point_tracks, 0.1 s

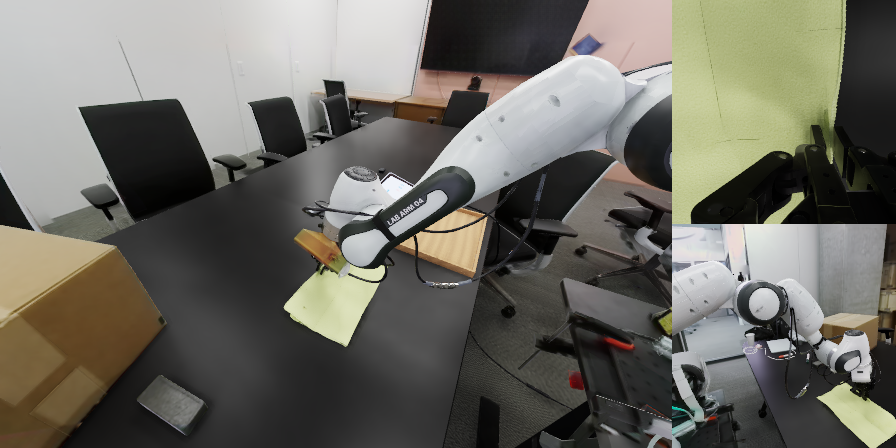R -44 134 725, -27 71 65, -81 -53 24, 8. Camera 574, 2 -82 -57
0: (331.7, 242.6, 0.647)
1: (324.9, 271.6, 0.722)
2: (317.6, 266.3, 0.729)

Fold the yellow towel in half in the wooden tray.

0: (329.2, 242.6, 0.660)
1: (322.1, 270.4, 0.736)
2: (316.9, 266.5, 0.741)
